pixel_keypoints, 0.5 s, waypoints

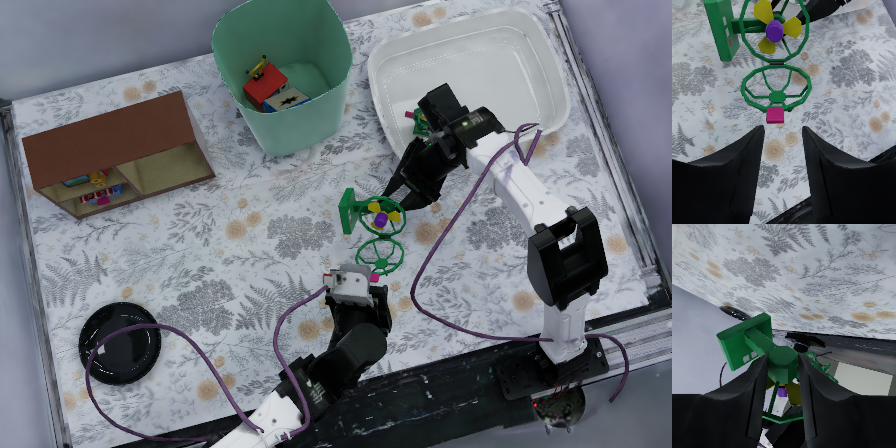R 97 -41 1297, -54 38 75, 75 62 22, 28. L 60 105 1206, 27 -74 61, 95 8 -31, 34. Camera 1387, 0 -23 -97

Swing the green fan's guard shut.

R598422500551461502558471498 L519697516547600508518598506
